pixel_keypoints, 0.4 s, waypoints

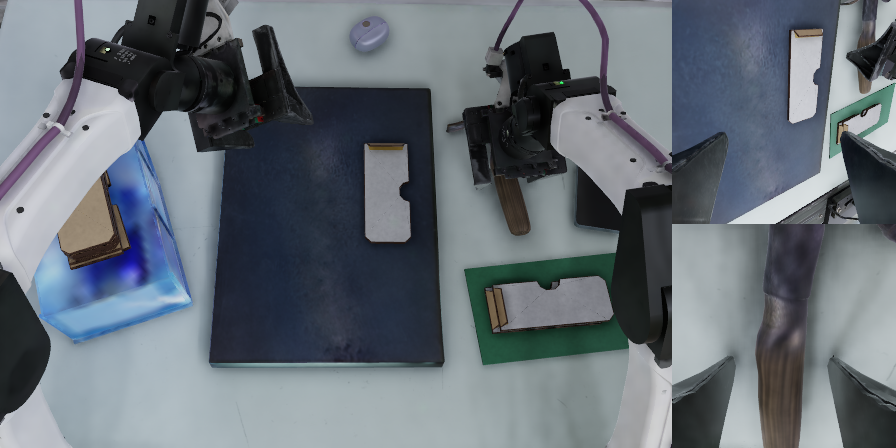R 236 -68 967, -4 8 100, 99 -13 5, 70. L -74 -118 814, 52 -7 85, 82 -24 -52, 84. Camera 880, 0 -39 -92

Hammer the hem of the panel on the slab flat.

R695405501637432501696421500 L369343500472331502406370499
